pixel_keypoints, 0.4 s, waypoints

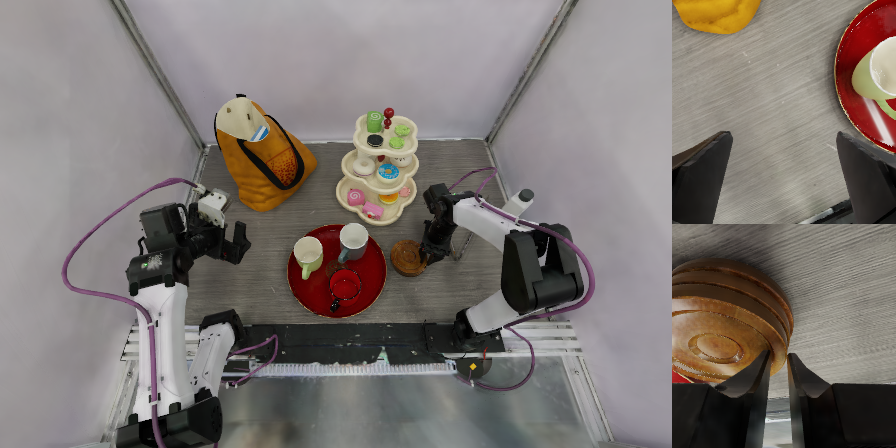R 269 104 861, 1 49 87, 93 31 -19, 13. L -258 30 719, 34 -33 88, 91 36 -21, 86. Camera 854, -2 -50 -87

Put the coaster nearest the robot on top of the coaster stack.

R602527495582548498600558493 L361549500416531499379506501
